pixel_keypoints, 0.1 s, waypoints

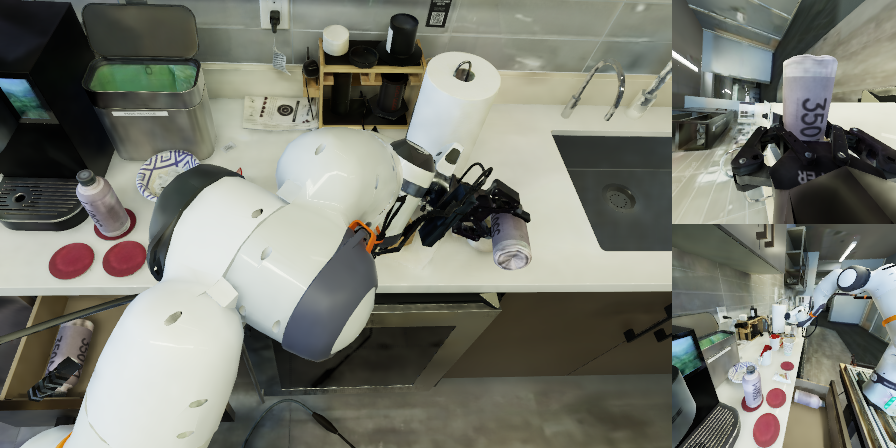R 348 7 867, 89 43 16, -41 59 70, 65. Camera 1047, 5 -56 -82

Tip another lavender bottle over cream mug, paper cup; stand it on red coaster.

R625463506685491520669512488
